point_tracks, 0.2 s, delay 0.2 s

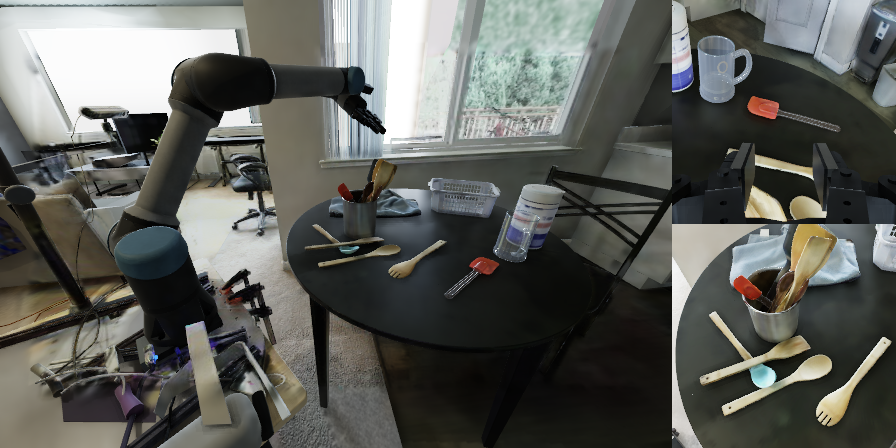R 150 -333 853, 59 75 -30, -65 22 -73, 34. Camera 496, -3 -89 -46
0: (357.4, 108.5, 0.889)
1: (382.5, 129.6, 0.873)
2: (374.6, 128.6, 0.834)

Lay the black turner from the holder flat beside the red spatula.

0: (352.1, 119.6, 0.944)
1: (375.7, 139.7, 0.927)
2: (367.9, 139.2, 0.888)
